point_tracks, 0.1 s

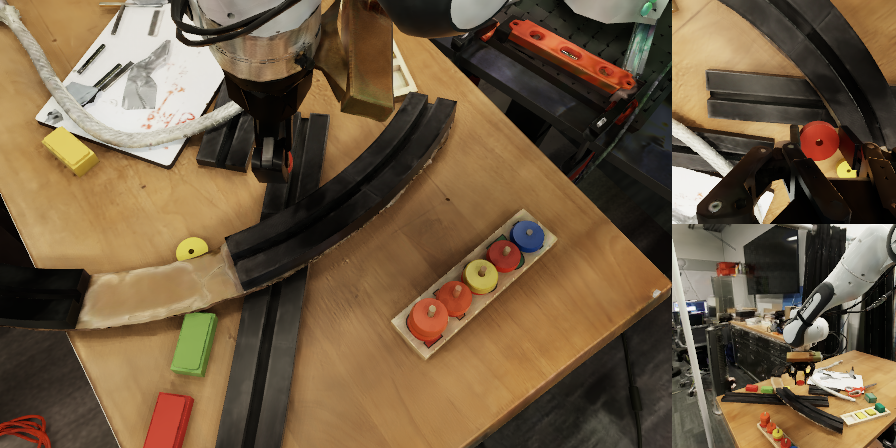R -58 -69 586, -1 44 90, -4 90 -44, 36. Camera 596, 1 -45 -89
0: (269.5, 81.1, 0.478)
1: (282.6, 135.7, 0.598)
2: (278.2, 181.0, 0.573)

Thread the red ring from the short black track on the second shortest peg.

0: (385.4, 97.0, 0.466)
1: (373.5, 165.3, 0.577)
2: (377.7, 181.8, 0.568)
